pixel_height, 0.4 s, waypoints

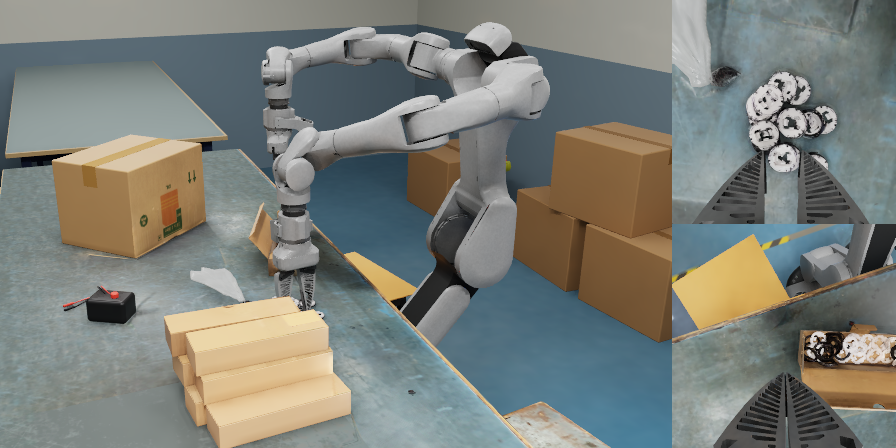R -159 682 2167, 0 100 0, 3 0 -100, 0. L -93 810 1640, 0 100 0, 88 0 47, 44. Camera 832, 0 34 94, 100 0 0

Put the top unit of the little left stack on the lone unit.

R281189151500500501500 L296310021500500500492
